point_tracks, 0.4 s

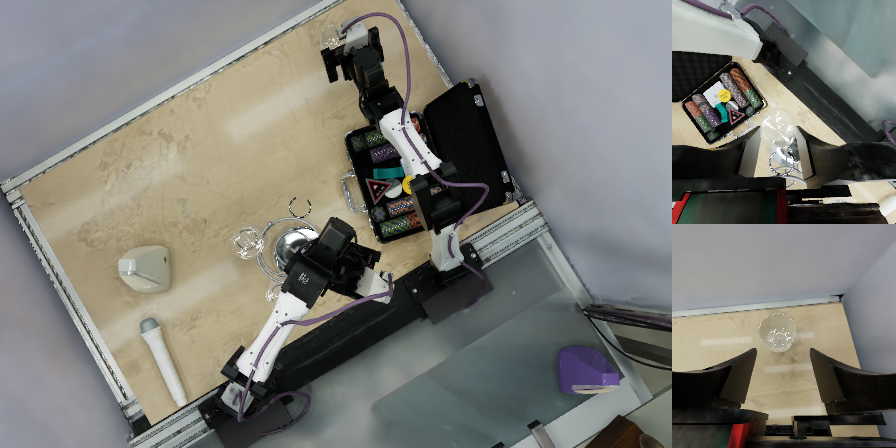R 22 -419 1464, -38 -78 50, 90 -42 3, 87. L 55 98 1313, 67 16 73, -27 96 3, 56. Camera 1572, 1 -6 -100
0: (365.1, 82.7, 1.404)
1: (324.8, 59.0, 1.462)
2: (365.1, 40.4, 1.465)
10: (323.5, 263.0, 1.226)
11: (356.7, 286.2, 1.314)
12: (366.2, 252.4, 1.312)

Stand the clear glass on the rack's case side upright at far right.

0: (381.9, 88.4, 1.355)
1: (334.1, 67.3, 1.404)
2: (373.5, 53.1, 1.438)
10: (325.8, 239.1, 1.221)
11: (369.1, 253.3, 1.299)
12: (373.7, 224.7, 1.288)
